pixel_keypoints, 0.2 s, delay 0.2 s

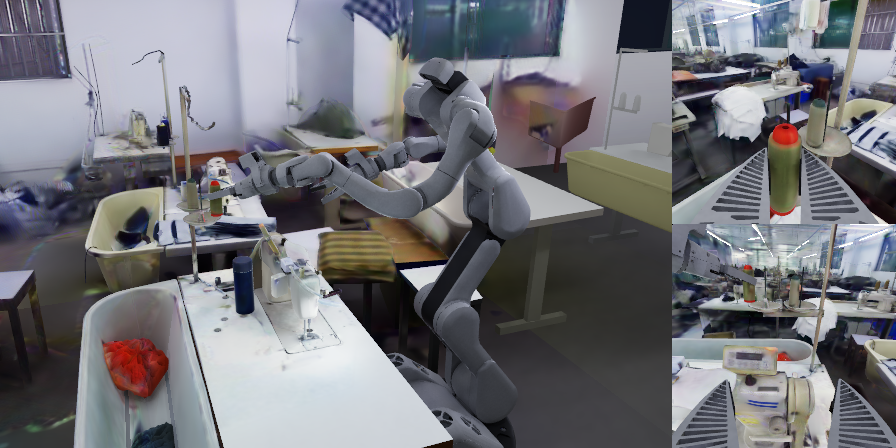R -64 -105 2153, -88 46 -14, -33 -36 87, 119. L -387 -95 1905, -85 19 49, 42 -31 85, 35. Camera 992, 0 -94 -34

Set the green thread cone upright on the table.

R511435500488465502477449498 L414434491389444488382448494
